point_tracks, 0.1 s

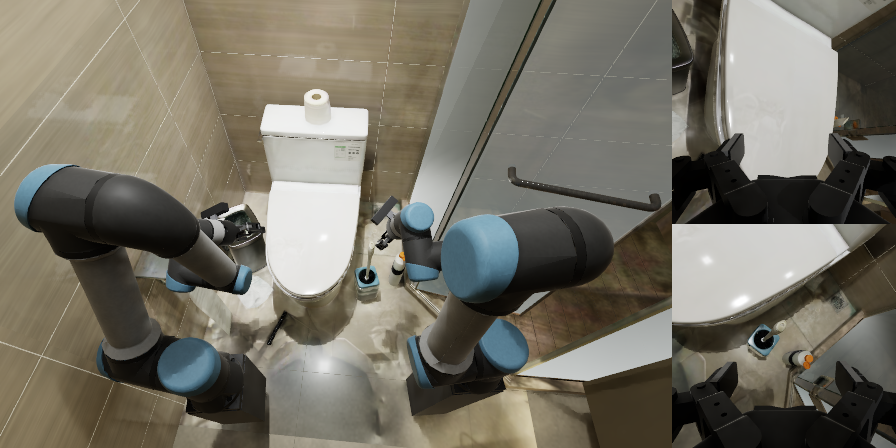R 172 26 1145, -10 15 98, 64 -74 18, 85. L -270 32 1152, 49 4 87, 83 -32 -45, 75. Camera 1641, 0 -55 -84
0: (399.5, 226.7, 1.027)
1: (379.1, 244.4, 1.135)
2: (399.1, 220.2, 1.154)
10: (225.0, 233.0, 1.048)
11: (264.0, 229.2, 1.131)
12: (242.8, 238.2, 1.174)

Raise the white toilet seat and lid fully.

0: (394.8, 231.9, 1.040)
1: (375.4, 249.3, 1.148)
2: (392.4, 223.1, 1.168)
10: (226.4, 237.1, 1.061)
11: (264.8, 231.0, 1.142)
12: (244.7, 241.1, 1.186)
